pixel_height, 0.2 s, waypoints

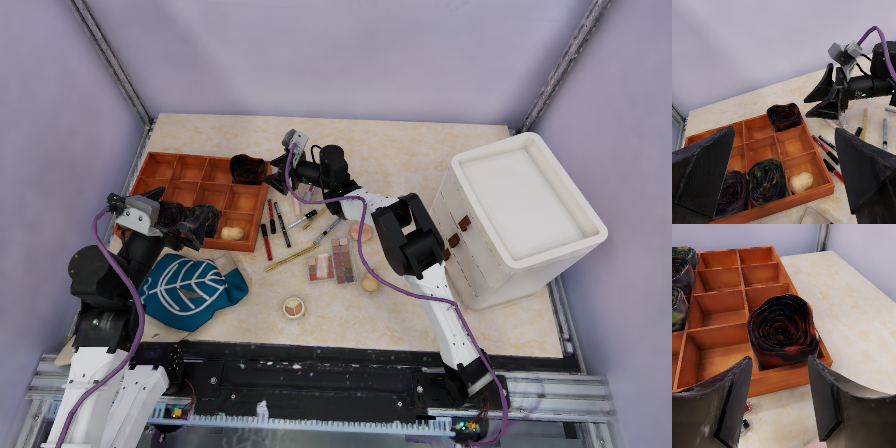R -167 797 614, -95 0 32, 32 0 95, 50. L -283 602 392, 36 -11 92, 93 15 -35, 89. Camera 894, 1 87 50, 100 -1 0

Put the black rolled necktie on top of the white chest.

R270170097500500500540 L182201292
